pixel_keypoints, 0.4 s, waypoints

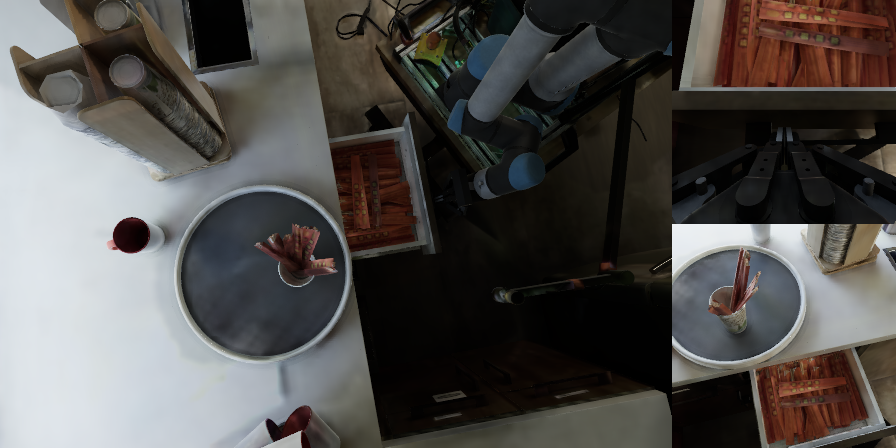R 299 -72 1169, -46 17 87, -17 -98 10, 1. Camera 1095, 0 -10 -99

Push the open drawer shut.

R628449499597468499597462499
